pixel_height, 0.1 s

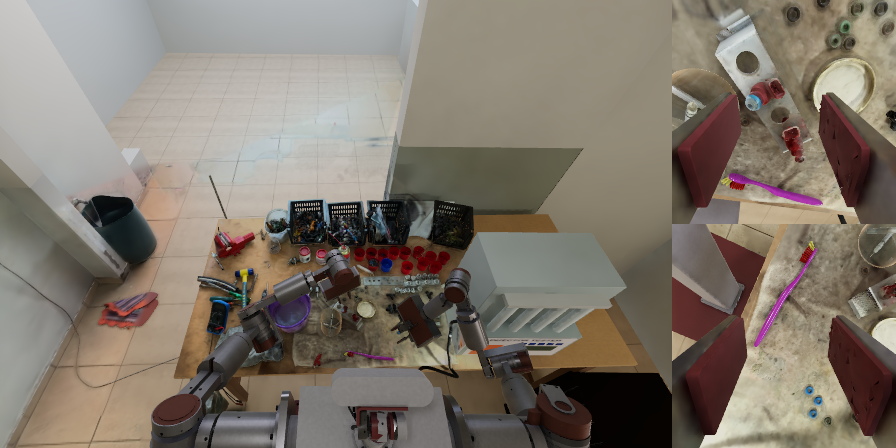R 233 1123 421, -45 89 -9, -38 -10 92, 40. L 46 1194 599, 15 99 -1, 90 -13 42, 40. Camera 1323, 1 77 64, 100 -1 0

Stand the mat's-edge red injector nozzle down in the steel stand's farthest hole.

R398336198500500500499 L342297146535509504499
